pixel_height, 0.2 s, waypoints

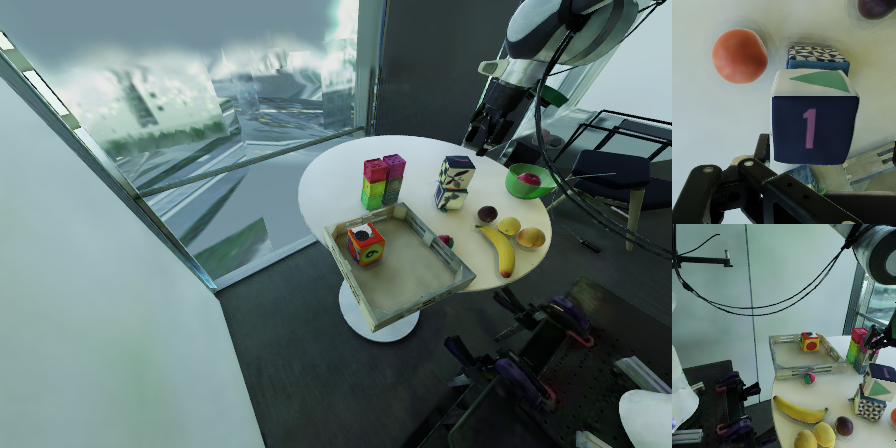R 403 307 602, -15 99 0, -8 -1 -100, 87. Camera 516, -1 72 69, 100 1 0

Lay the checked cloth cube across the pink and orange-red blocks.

R470149206501501503500
